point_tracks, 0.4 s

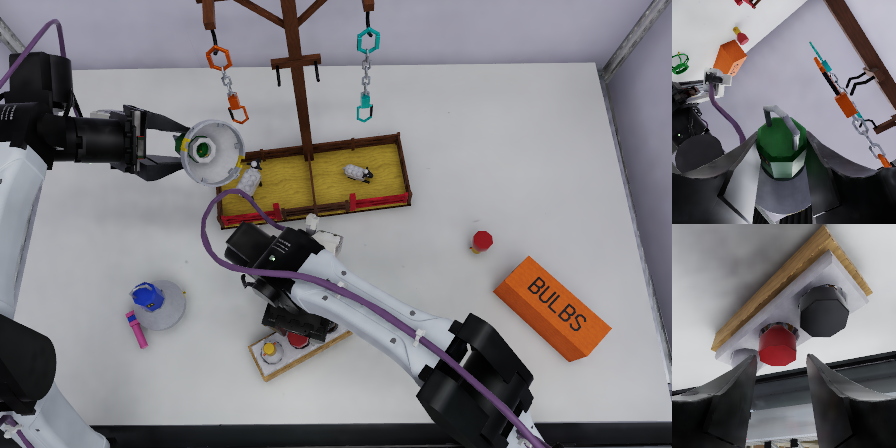R -56 166 821, 4 36 93, 96 25 -14, 45. L -196 -106 723, 79 -7 60, 10 -97 -24, 36. Camera 899, -2 -37 -93
0: (290.7, 315.2, 0.709)
1: (280.5, 324.9, 0.825)
2: (319.9, 336.4, 0.816)
10: (99.6, 144.4, 0.651)
11: (193.6, 126.0, 0.717)
12: (192.1, 166.9, 0.730)

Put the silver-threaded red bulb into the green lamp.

0: (290.5, 318.2, 0.721)
1: (279.7, 326.9, 0.837)
2: (319.1, 338.1, 0.829)
10: (99.7, 144.3, 0.651)
11: (193.1, 139.3, 0.721)
12: (192.6, 153.9, 0.726)
